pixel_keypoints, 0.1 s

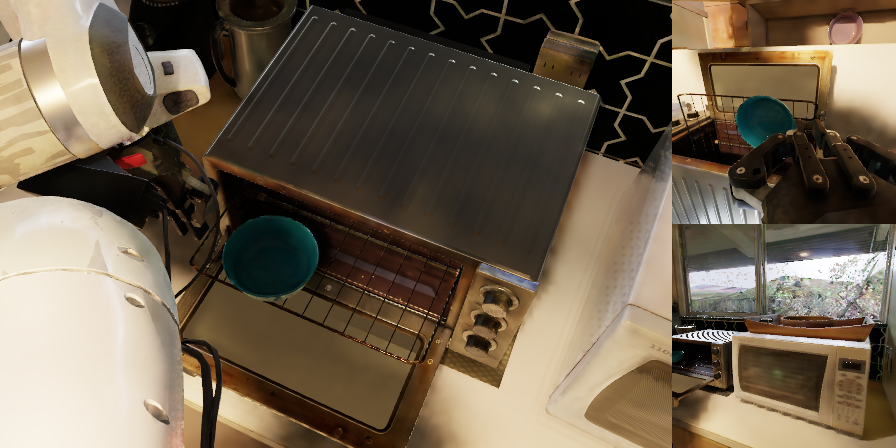R -165 2 776, 22 61 76, -87 -23 44, 20. Camera 1145, 0 -54 -84

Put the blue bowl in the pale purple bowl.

R334379512394496505364485509
